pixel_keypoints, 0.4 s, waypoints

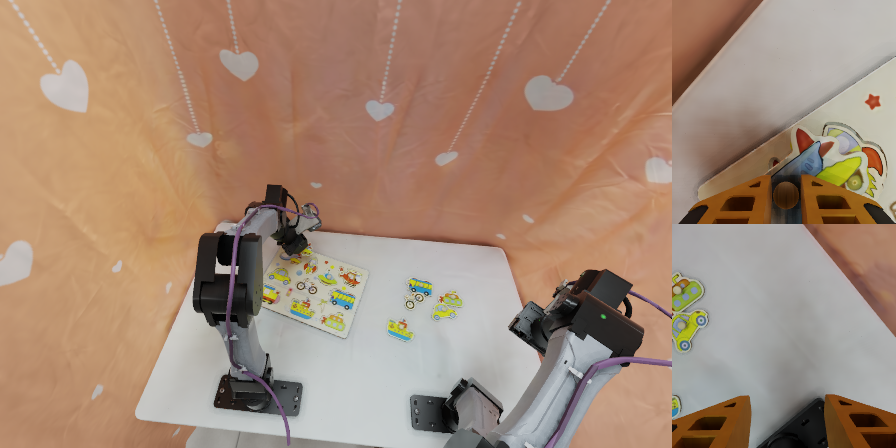R 400 229 603, 23 40 89, 70 56 -43, 33. L -108 60 899, 33 34 88, 59 66 -47, 11. Camera 811, 3 -63 -78

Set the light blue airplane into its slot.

R718660501679651503708683498 L432510507458532503454525499
